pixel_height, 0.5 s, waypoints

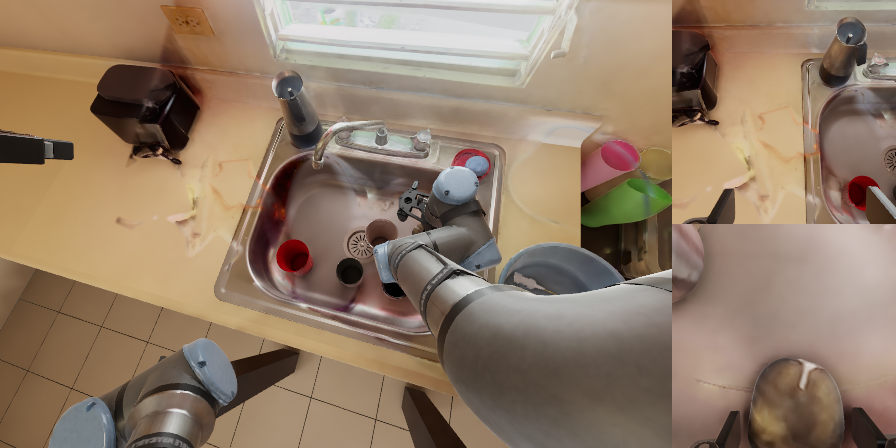R 165 812 247, 0 100 0, 45 0 89, 76. L -393 254 209, 11 87 48, 97 1 -25, 88. Camera 823, -12 94 33, 99 12 0

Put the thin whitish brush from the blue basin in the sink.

R447226140500500500487
